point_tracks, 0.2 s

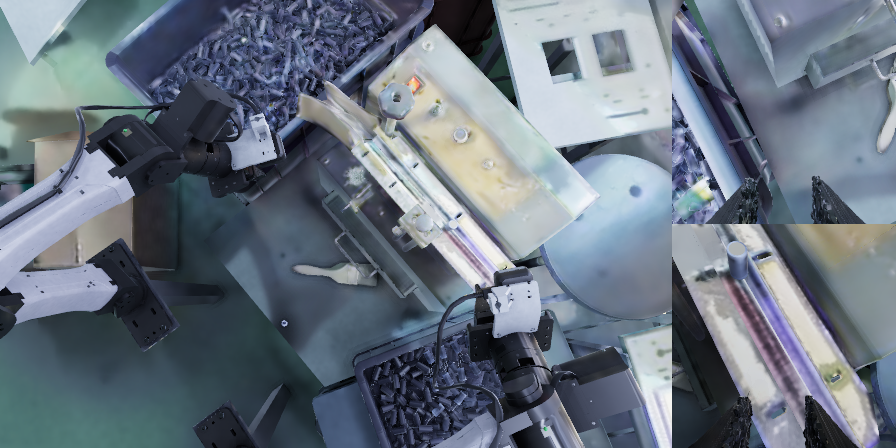R 218 95 635, -3 -60 80, 98 -18 -10, 28. L -133 -95 754, 47 2 88, 26 95 -16, 28. Camera 953, 0 -16 -99
0: (519.6, 362.9, 0.539)
1: (472.5, 293.9, 0.638)
2: (506.8, 288.2, 0.633)
10: (205.2, 156.8, 0.648)
11: (260.3, 180.8, 0.750)
12: (253.7, 154.3, 0.758)

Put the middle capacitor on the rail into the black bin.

0: (508.2, 321.4, 0.557)
1: (452.6, 252.5, 0.635)
2: (485.5, 244.3, 0.637)
10: (205.1, 156.7, 0.648)
11: (260.4, 181.0, 0.750)
12: (253.7, 154.0, 0.758)
